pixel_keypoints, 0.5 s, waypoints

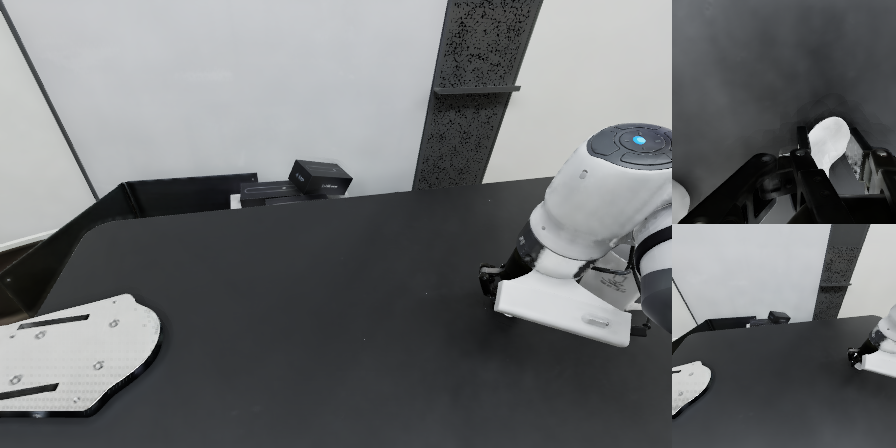R 294 139 565, 7 62 79, -94 -23 26, 32. Camera 463, 2 -79 -61

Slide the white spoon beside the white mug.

R700569500678624506666619492
